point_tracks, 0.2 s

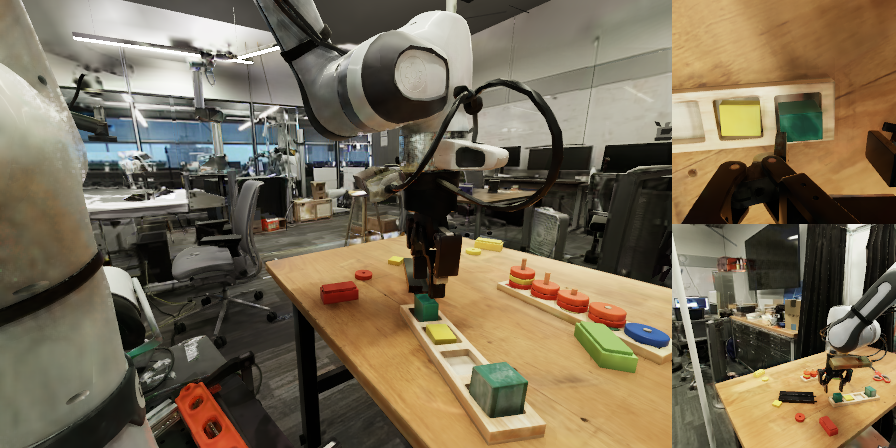R 139 90 418, 4 97 23, -5 -22 97, 57. Camera 237, -3 -98 -21
0: (430.4, 205.1, 0.391)
1: (437.8, 295.3, 0.381)
2: (418.5, 273.1, 0.456)

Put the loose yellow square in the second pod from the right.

0: (419.7, 190.1, 0.434)
1: (422.5, 270.9, 0.422)
2: (412.6, 254.6, 0.497)
